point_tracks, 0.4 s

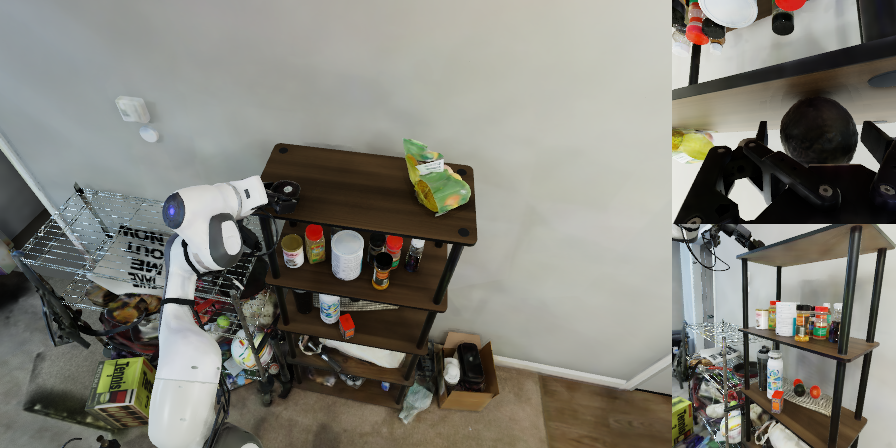R -134 -83 1040, 51 -17 84, -80 -46 39, 88. Camera 1469, 0 -65 -76
0: (254.2, 198.0, 0.939)
1: (300.7, 201.7, 1.019)
2: (270.5, 184.1, 1.061)

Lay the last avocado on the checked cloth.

0: (254.2, 198.0, 0.939)
1: (296.7, 199.3, 1.024)
2: (274.3, 186.3, 1.055)
